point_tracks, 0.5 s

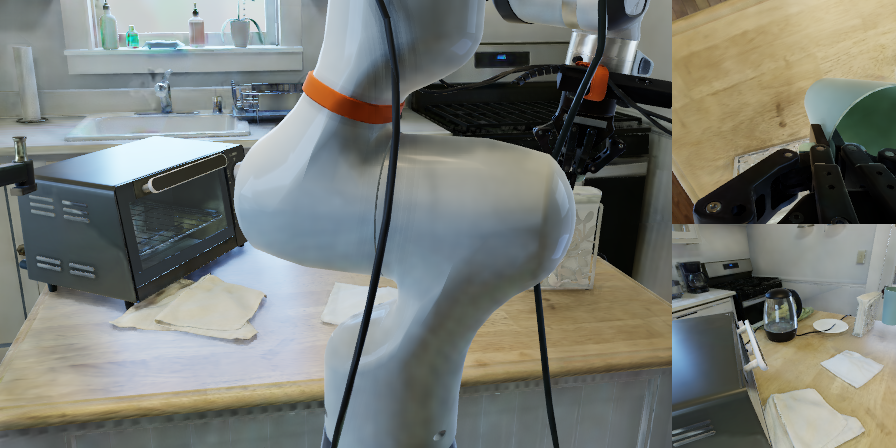R 337 -52 1004, -13 94 33, -97 -18 13, 3. Camera 468, 0 -95 -31
0: (587.0, 107.2, 0.965)
1: (574.4, 190.0, 1.003)
2: (558.1, 187.1, 1.006)

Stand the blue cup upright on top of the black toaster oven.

0: (537.1, 65.2, 0.958)
1: (525.0, 149.9, 0.996)
2: (511.1, 147.6, 0.998)
